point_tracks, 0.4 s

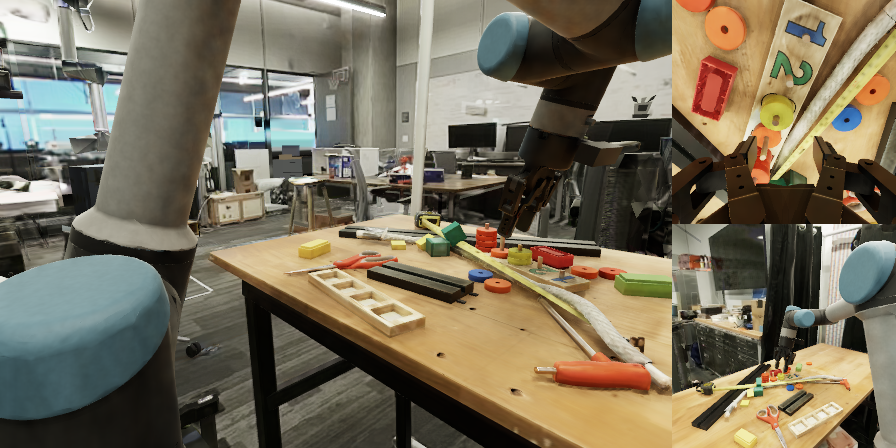R 296 1 631, -18 88 43, -77 15 -62, 51. Camera 218, -2 -98 -21
0: (546.0, 154.3, 0.579)
1: (525.9, 221.4, 0.653)
2: (504.9, 227.8, 0.610)

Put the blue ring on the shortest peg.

0: (506.6, 163.4, 0.581)
1: (495.8, 233.1, 0.645)
2: (487.3, 243.8, 0.587)
